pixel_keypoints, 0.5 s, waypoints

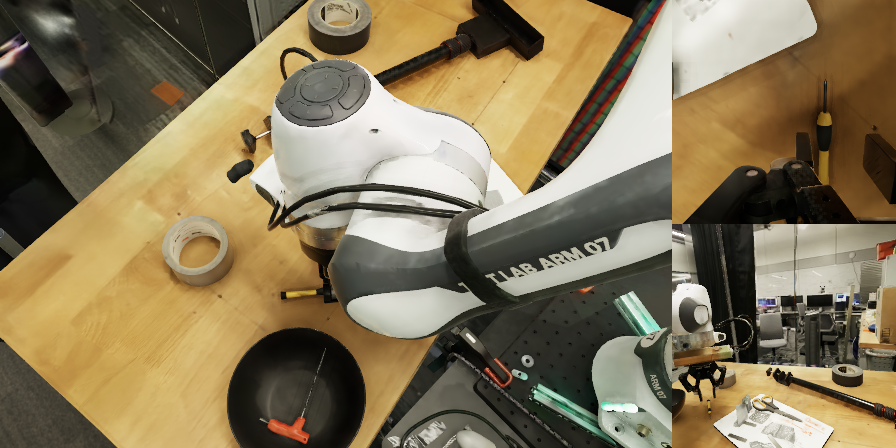R -4 68 622, 2 46 89, 8 88 -46, 32. Camera 656, 0 -45 -89

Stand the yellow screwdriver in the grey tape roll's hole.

R489519507490550504493599508
